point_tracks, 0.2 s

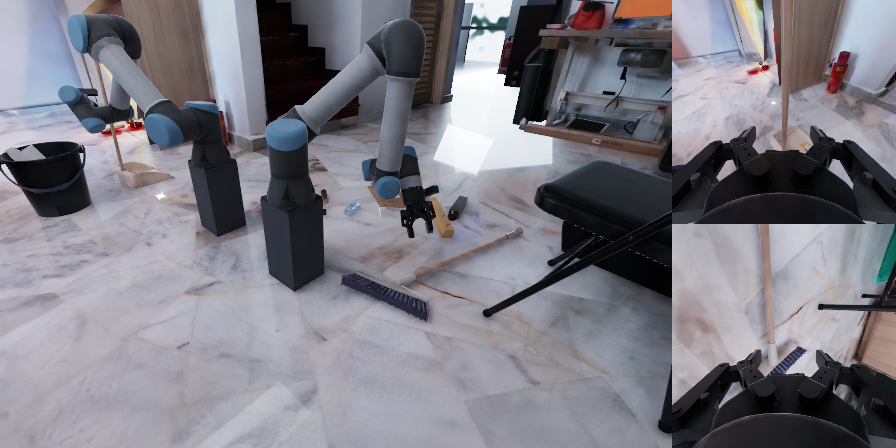R 285 33 1167, 15 98 -15, 46 -21 -86, 85. L -1148 -524 1690, -21 1 98, 98 -8 21, 85. Camera 770, 0 -87 -49
0: (413.9, 199.5, 1.185)
1: (410.4, 236.6, 1.212)
2: (431.3, 230.9, 1.121)
10: (89.0, 108.5, 1.573)
11: (112.9, 116.7, 1.701)
12: (89.0, 117.0, 1.680)

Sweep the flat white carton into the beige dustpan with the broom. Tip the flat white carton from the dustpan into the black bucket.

0: (413.9, 199.5, 1.185)
1: (410.4, 236.6, 1.212)
2: (431.2, 230.9, 1.121)
10: (86.5, 105.7, 1.551)
11: (111.0, 114.2, 1.680)
12: (86.6, 114.3, 1.658)
